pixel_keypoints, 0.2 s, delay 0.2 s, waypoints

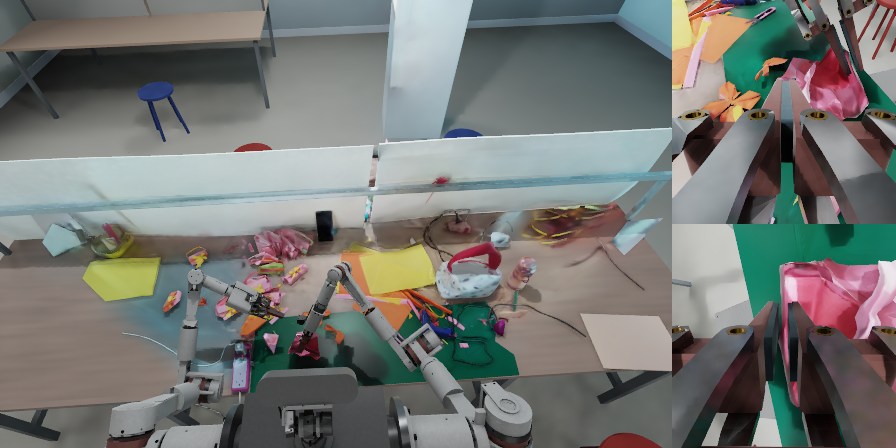R -122 431 1218, -37 85 36, 19 -32 93, 6. L -202 326 1249, 85 47 25, -24 76 -61, 0. Camera 1306, -2 -65 -76

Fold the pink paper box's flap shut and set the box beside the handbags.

R477634513463671520465668511 L403613495429651478438617512
